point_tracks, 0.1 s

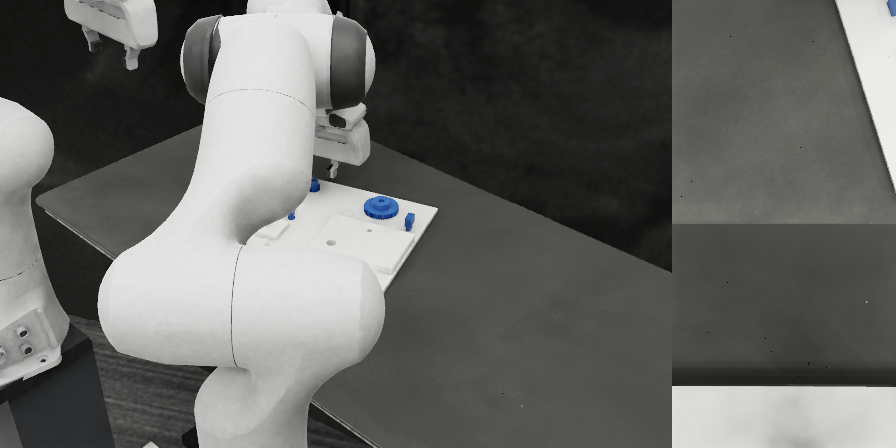R -37 -104 1545, 0 81 58, 90 25 -35, 49. L -356 -272 1344, -4 84 54, 73 39 -55, 78. Camera 840, 0 -82 -57
0: (314.9, 109.0, 1.475)
1: (299.1, 163.1, 1.557)
2: (332.9, 171.6, 1.533)
10: (104.4, -21.6, 1.279)
11: (131.2, 62.2, 1.317)
12: (95.1, 45.0, 1.371)

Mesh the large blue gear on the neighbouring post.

0: (331.4, 105.7, 1.431)
1: (314.0, 162.5, 1.510)
2: (349.6, 171.0, 1.486)
10: (104.3, -21.6, 1.279)
11: (131.1, 62.2, 1.317)
12: (95.0, 45.1, 1.371)
